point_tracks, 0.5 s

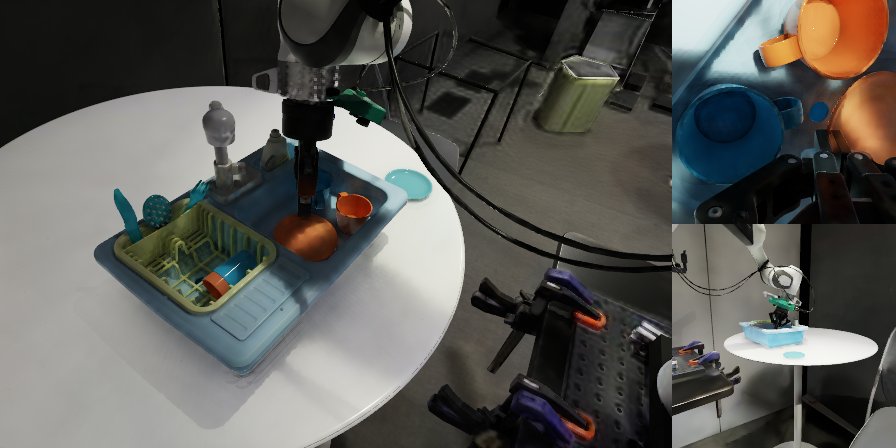R -49 -25 670, -6 92 40, 11 40 -91, 3. Camera 524, 9 -72 -69
0: (307.2, 132.1, 0.623)
1: (304.7, 205.4, 0.681)
2: (305.4, 210.6, 0.660)

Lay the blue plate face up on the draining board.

0: (307.3, 132.7, 0.623)
1: (304.6, 204.3, 0.688)
2: (305.7, 213.0, 0.654)
